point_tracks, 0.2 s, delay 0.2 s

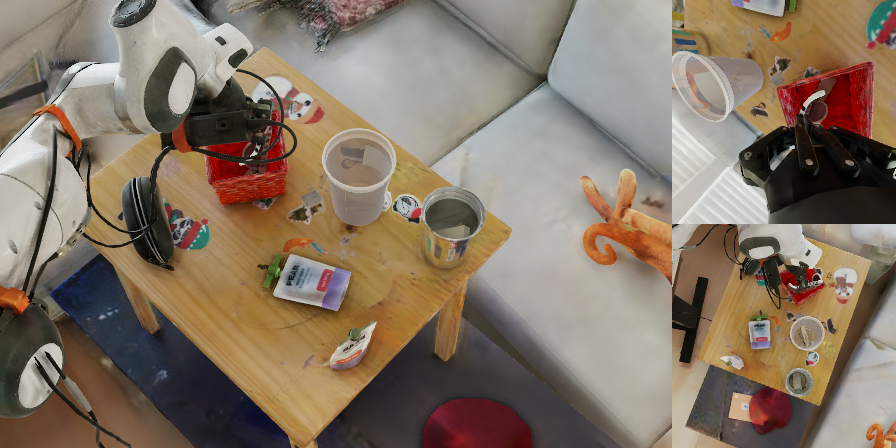R -129 -141 1320, 39 40 83, -92 9 39, 7. Camera 1180, 0 -51 -86
0: (219.9, 98.8, 1.221)
1: (264.5, 136.4, 1.315)
2: (249.7, 138.6, 1.326)

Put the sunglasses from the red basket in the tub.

0: (220.3, 85.3, 1.096)
1: (265.4, 105.9, 1.204)
2: (253.4, 106.0, 1.211)
